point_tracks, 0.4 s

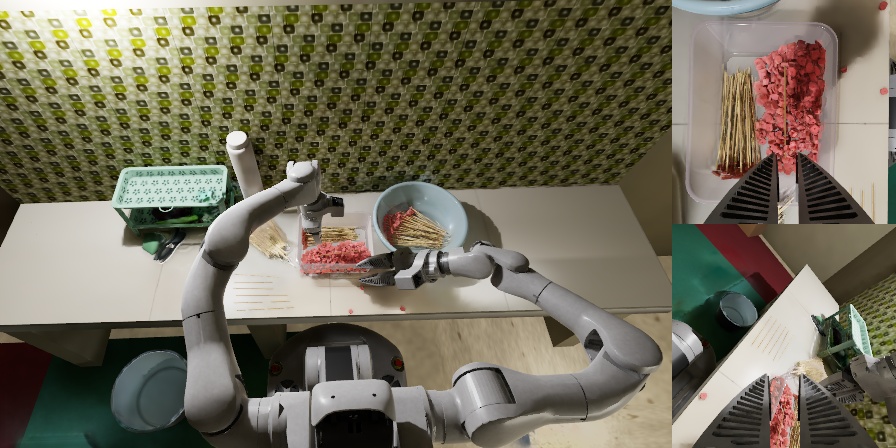R 74 138 1140, -81 15 57, -33 -92 -21, 33. L -57 48 1328, 7 54 84, 4 84 -54, 20. Camera 1293, 1 -54 -84
0: (399.9, 268.6, 1.071)
1: (365.0, 280.6, 1.145)
2: (359.2, 264.0, 1.134)
10: (314.8, 218.7, 1.227)
11: (319.0, 243.8, 1.317)
12: (318.8, 233.3, 1.339)

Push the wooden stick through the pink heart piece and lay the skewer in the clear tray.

0: (399.8, 268.6, 1.071)
1: (364.9, 280.8, 1.146)
2: (359.0, 263.8, 1.134)
10: (314.7, 216.5, 1.217)
11: (319.4, 241.8, 1.307)
12: (319.1, 231.0, 1.329)
